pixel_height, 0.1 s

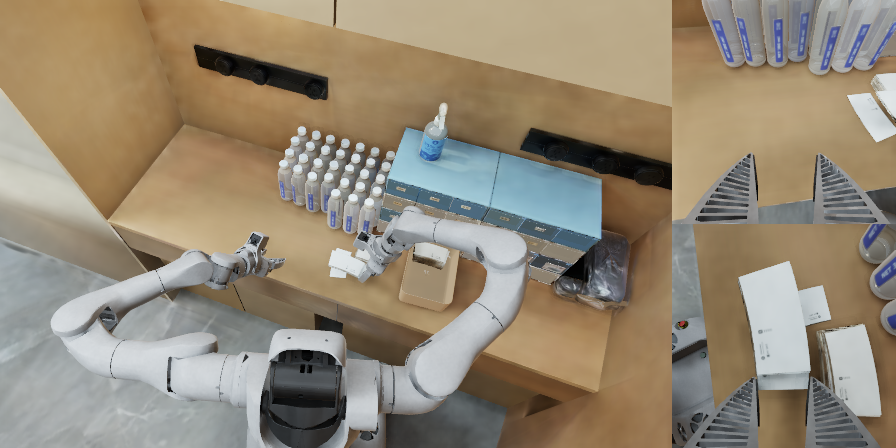R 137 1286 631, -20 97 11, 51 1 86, 55. L -177 1238 662, 28 79 54, 89 0 -46, 66. Camera 1351, 2 84 54, 100 -3 0

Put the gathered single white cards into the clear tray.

R375270086501497500493 L274257113500500500501
